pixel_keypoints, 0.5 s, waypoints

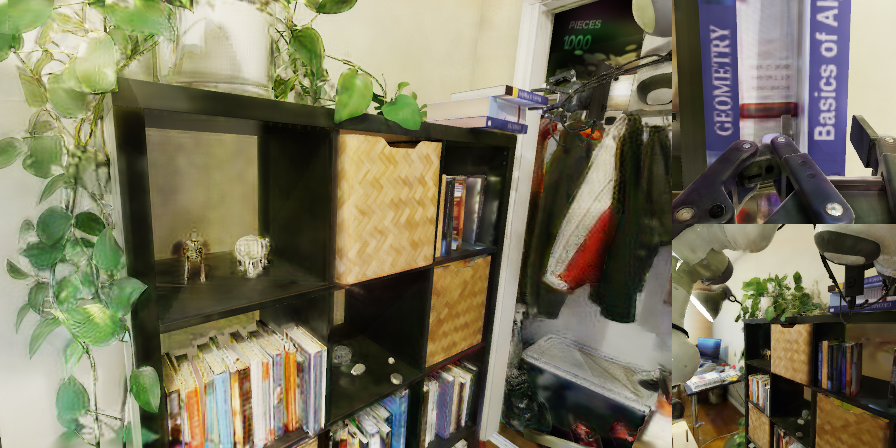R 577 -363 970, -77 -15 62, 4 -98 -19, 47. Camera -103, 3 -98 -19

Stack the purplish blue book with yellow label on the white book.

R765309451709331453713298455
